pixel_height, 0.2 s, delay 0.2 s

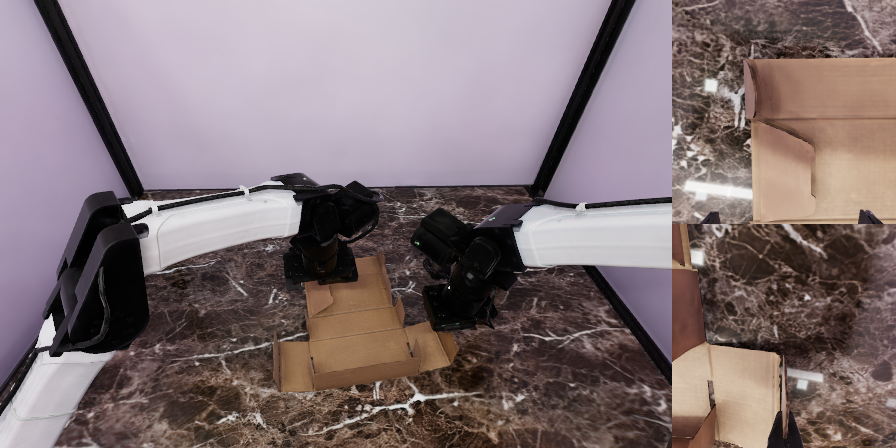R 183 534 348, -6 99 15, 99 3 16, 1. L -37 515 436, -4 95 31, 99 -1 16, 73. Camera 580, -1 65 76, 100 1 0

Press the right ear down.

R444325046500500500499 L317280057494502506501
